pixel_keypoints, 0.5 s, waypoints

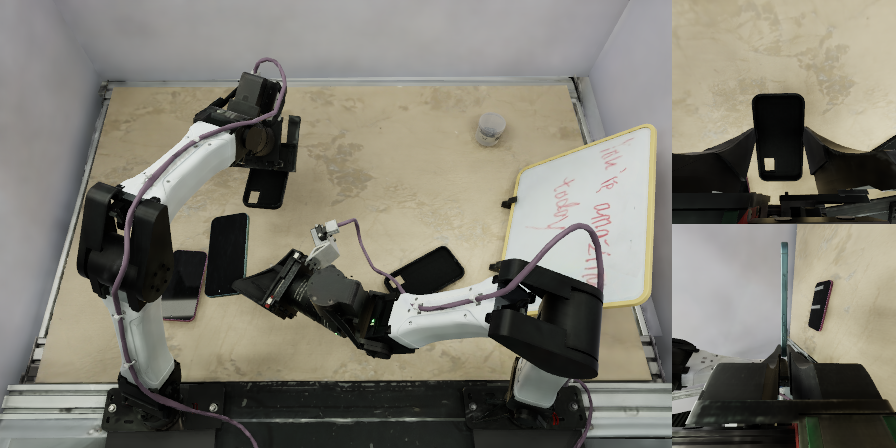R -148 97 849, -80 -38 46, 30 42 86, 8. L -128 -120 1020, 11 -8 99, 99 10 -11, 75. Camera 957, 0 -48 -88

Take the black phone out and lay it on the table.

R470647561417595571423601561 L459399499498415492462397500
